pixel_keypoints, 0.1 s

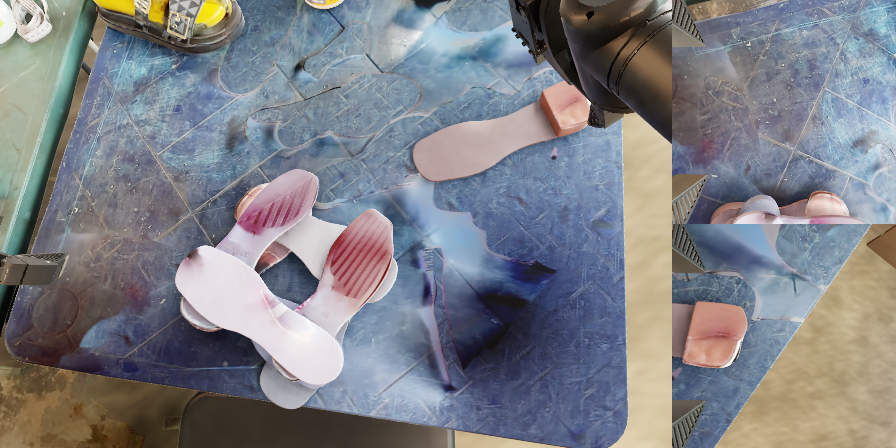R 323 -181 689, 41 18 90, 45 81 -37, 108. L -374 25 635, 27 3 96, 88 40 -26, 108. Camera 703, -14 -31 -94

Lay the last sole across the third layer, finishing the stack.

R731252534708267526757364529 L126530500
